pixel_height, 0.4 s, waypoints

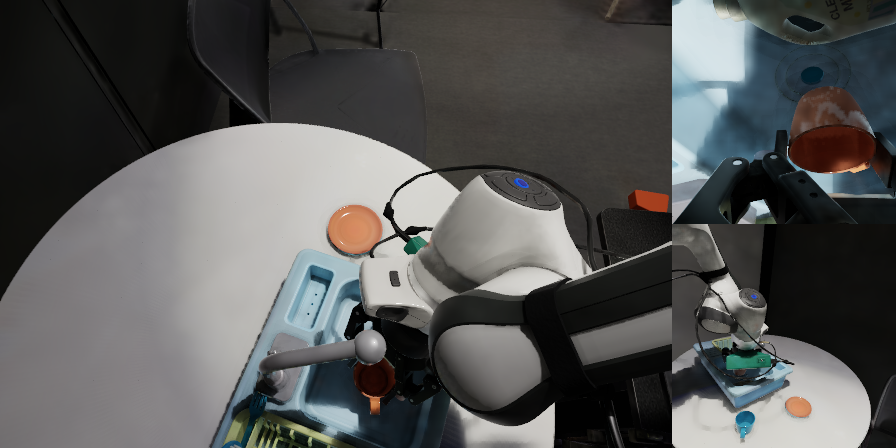R 51 631 80, -32 88 -35, 71 -2 -71, 58. Camera 721, 0 89 45, 100 0 0

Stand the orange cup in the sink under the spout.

R357383075502501502460
